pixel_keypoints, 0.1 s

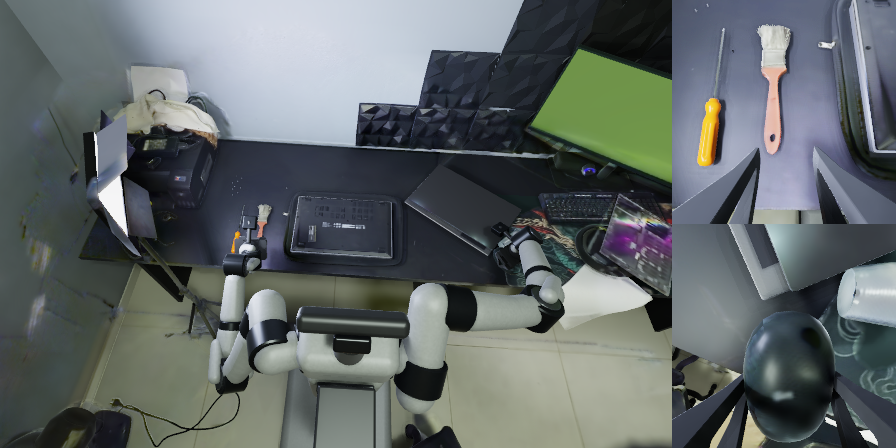R 587 125 1244, 2 43 90, 87 -46 20, 59. L -269 61 1240, 3 -22 98, 100 5 -2, 40. Camera 1191, 1 -52 -85

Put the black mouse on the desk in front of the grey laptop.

R676536501658559504667551498 L413542500431527500412526500
